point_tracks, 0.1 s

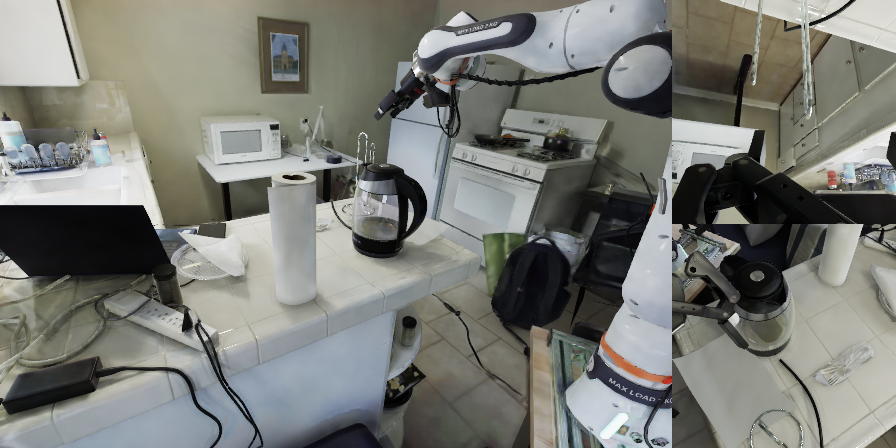R 152 -337 1033, -54 48 69, -64 30 -71, 88. Camera 468, 3 -91 -42
0: (410.3, 88.8, 0.950)
1: (392.7, 116.8, 1.071)
2: (374.5, 119.0, 0.994)

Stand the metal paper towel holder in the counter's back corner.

0: (409.4, 88.8, 0.950)
1: (392.1, 116.6, 1.072)
2: (373.8, 119.0, 0.996)
